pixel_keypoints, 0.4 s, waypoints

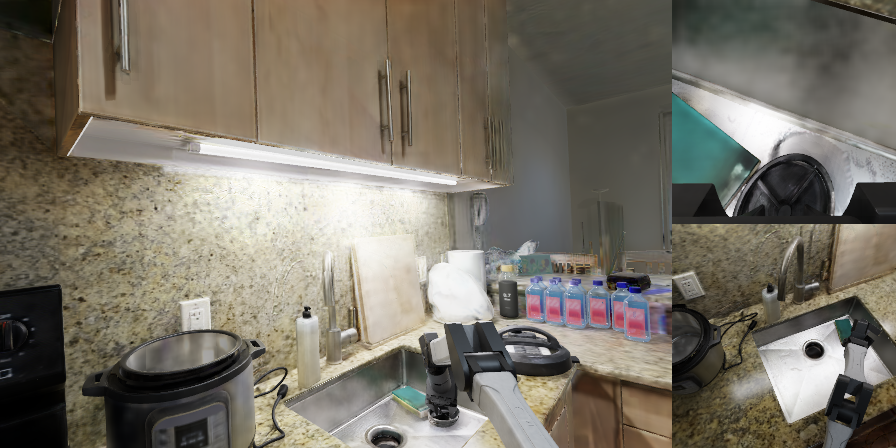R 311 547 942, 31 76 58, 91 -6 -42, 34. Camera 576, -4 -100 1

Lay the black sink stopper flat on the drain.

R601752501598777500615781505
